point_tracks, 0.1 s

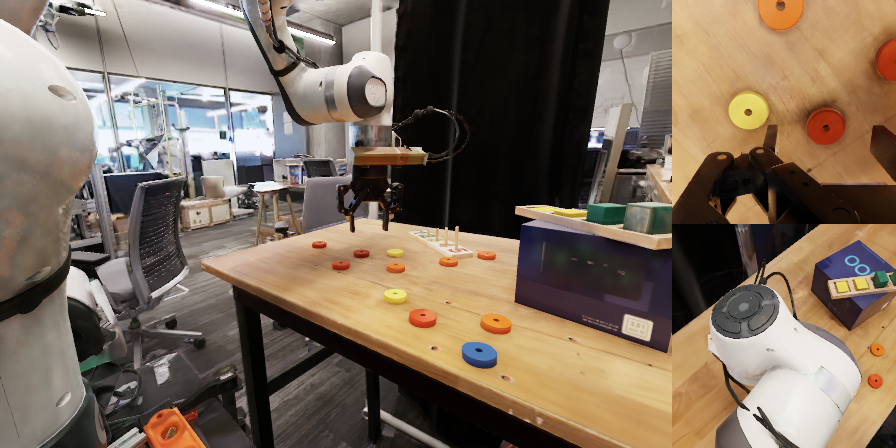R 71 12 720, 1 98 22, -99 5 -16, 66. Camera 232, -3 -98 -21
0: (369.4, 173.5, 0.694)
1: (388.0, 228.3, 0.727)
2: (349.4, 230.3, 0.713)

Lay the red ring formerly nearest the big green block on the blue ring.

0: (361.4, 179.5, 0.713)
1: (380.9, 232.5, 0.744)
2: (343.1, 235.1, 0.730)
